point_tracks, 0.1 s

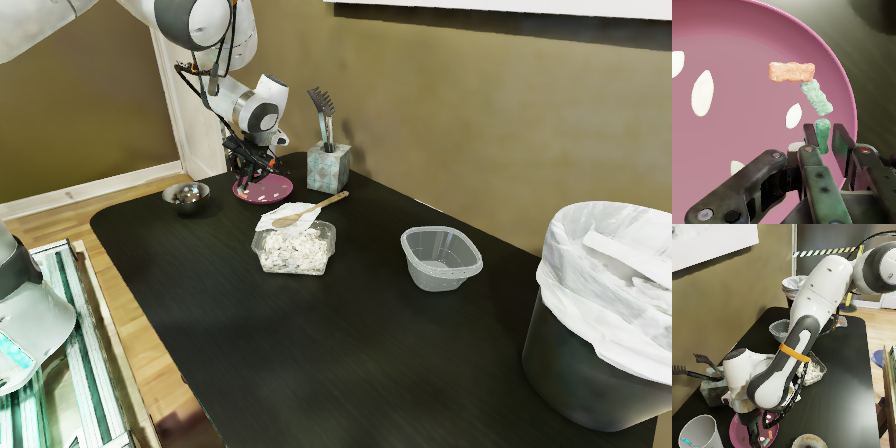R -296 -127 1049, -40 72 57, -89 -45 -7, 18. Camera 519, 5 -83 -56
0: (253.2, 152.7, 0.981)
1: (248.8, 186.9, 1.051)
2: (238.0, 181.5, 1.048)

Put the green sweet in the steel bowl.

0: (253.3, 152.7, 0.981)
1: (248.6, 186.8, 1.050)
2: (238.3, 181.6, 1.048)
